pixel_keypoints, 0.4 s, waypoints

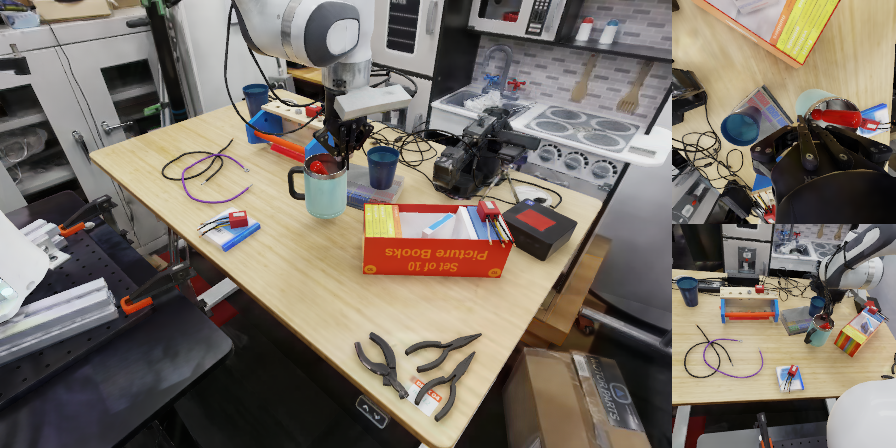R 15 -125 785, -1 78 63, -88 28 -37, 6. Camera 533, -1 -78 -63

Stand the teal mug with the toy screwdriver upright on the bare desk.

R505357503508436501501439504
